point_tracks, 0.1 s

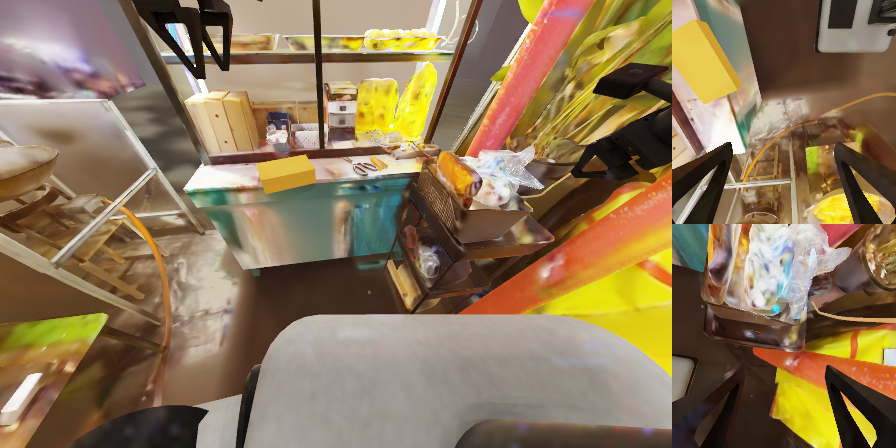R 463 -109 327, 22 16 96, 88 -45 -13, 71. L -210 -266 316, 0 70 71, 0 71 -70, 89. Base. Camera 411, 0 -70 -71
0: (722.8, 110.4, 0.212)
1: (574.7, 174.4, 0.333)
2: (630.2, 148.4, 0.322)
10: (165.5, -60.9, 0.231)
11: (194.2, 70.6, 0.278)
12: (224.9, 62.6, 0.355)
base: (0.000, 0.000, 0.000)

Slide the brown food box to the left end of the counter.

0: (722.6, 110.1, 0.212)
1: (574.4, 174.4, 0.333)
2: (630.6, 148.0, 0.321)
10: (165.4, -61.0, 0.231)
11: (194.3, 70.7, 0.278)
12: (224.9, 62.5, 0.355)
base: (0.009, 0.002, -0.007)
